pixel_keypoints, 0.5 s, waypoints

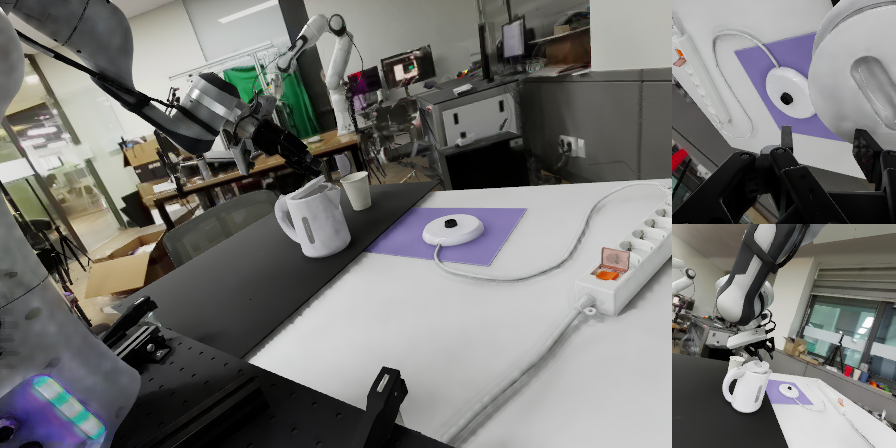R -47 -132 839, 83 55 -10, -7 28 96, 49. Camera 379, -28 -89 -35

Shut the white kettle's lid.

R449387482485433492485441504
